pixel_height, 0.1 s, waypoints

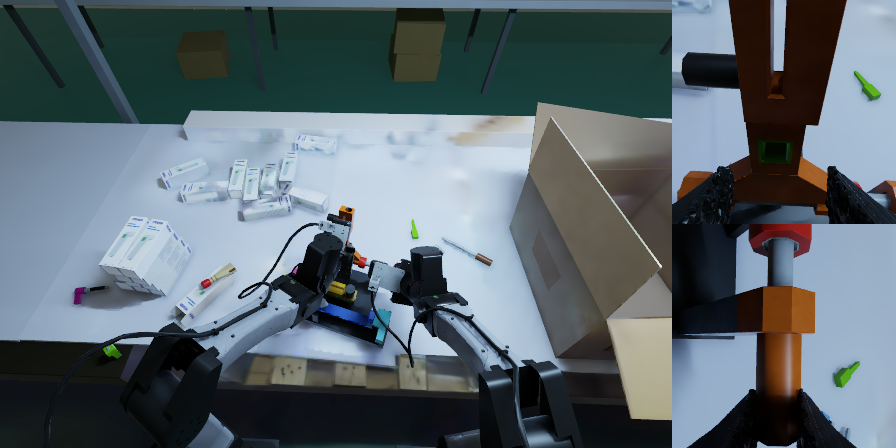R 144 755 444, -23 67 71, 25 -66 70, 20. L 6 683 479, 29 46 84, 95 -2 -31, 48. Camera 872, -1 78 62, 100 1 0

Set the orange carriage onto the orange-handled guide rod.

R395272117501500501520 L340245189501500501501
